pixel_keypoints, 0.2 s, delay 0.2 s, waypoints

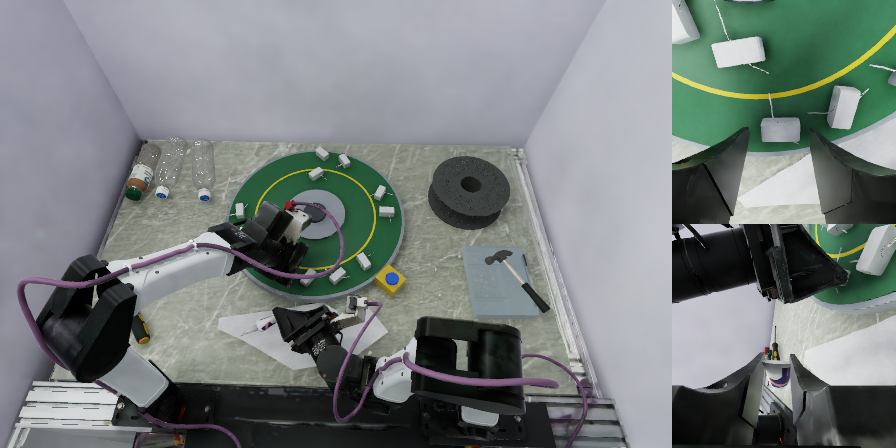R -104 178 781, -50 -67 55, 36 42 84, 26. L -127 105 897, 24 14 96, 86 43 -28, 62. Camera 867, 0 -54 -84

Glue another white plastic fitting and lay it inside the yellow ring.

R477709500444628503453634496 L425568517457580518434562512
